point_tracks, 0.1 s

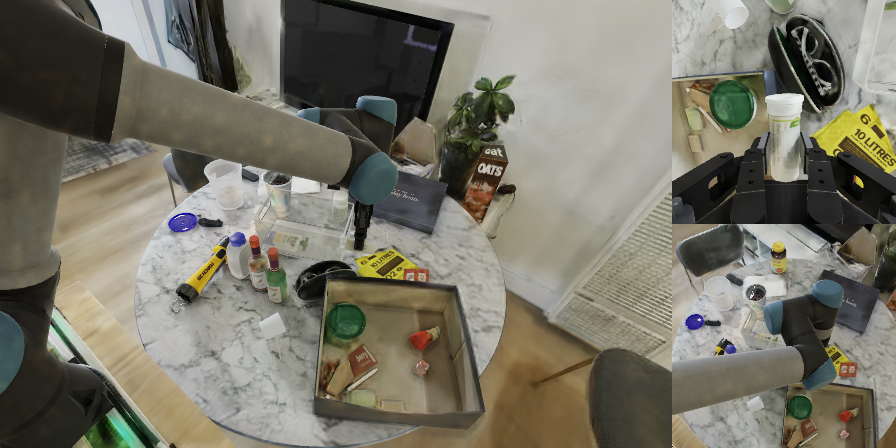R 54 34 745, -8 88 47, 12 -46 88, 26. Camera 729, 4 -73 -68
0: (366.3, 190.2, 0.688)
1: (359.2, 244.1, 0.724)
2: (360.4, 234.1, 0.765)

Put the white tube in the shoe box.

0: (399.8, 224.4, 0.612)
1: (390.6, 279.2, 0.658)
2: (390.0, 273.3, 0.676)
